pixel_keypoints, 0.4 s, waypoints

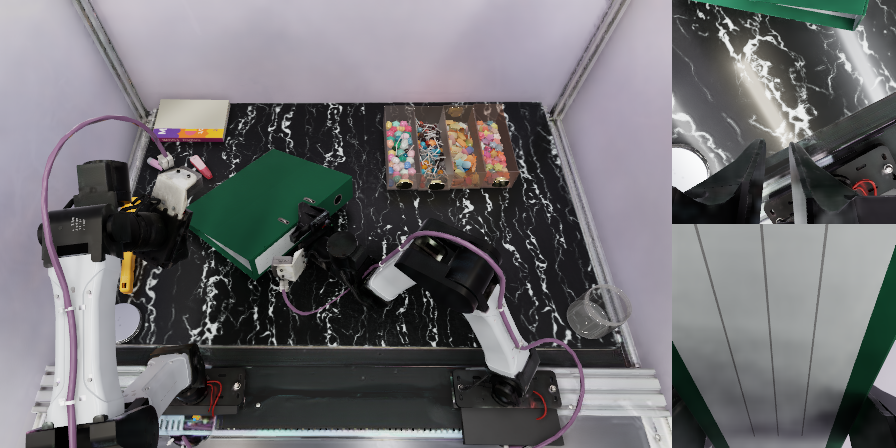R -74 -11 1007, -73 -48 49, -4 -68 -73, 68. L -269 43 783, 29 0 96, 87 42 -26, 15. Camera 949, -2 -51 -86

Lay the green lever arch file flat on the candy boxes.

R507525479469490463466470488 L295544499354546497337531500
